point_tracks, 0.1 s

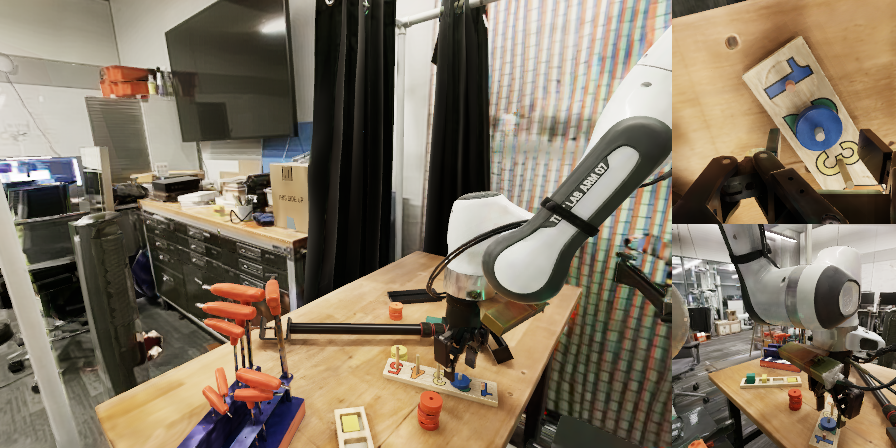R 241 282 634, 2 97 25, -83 16 -53, 56. Camera 475, -3 -97 -24
0: (465.1, 313.8, 0.604)
1: (472.3, 362.1, 0.655)
2: (447.8, 377.5, 0.614)

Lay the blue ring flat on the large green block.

0: (464.8, 321.9, 0.606)
1: (472.8, 370.1, 0.654)
2: (448.1, 385.7, 0.615)
